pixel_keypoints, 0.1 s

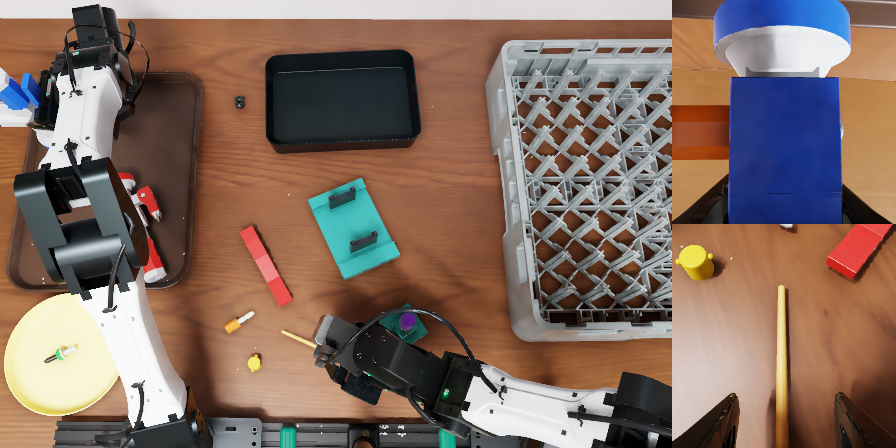R -2 190 843, -64 -3 77, 40 -87 30, 44. L -464 -171 872, -86 15 48, 1 96 -27, 37. Camera 898, 0 -34 -94

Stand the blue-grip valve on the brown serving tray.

R555715500490720500508657501 L264326541214366541217349531
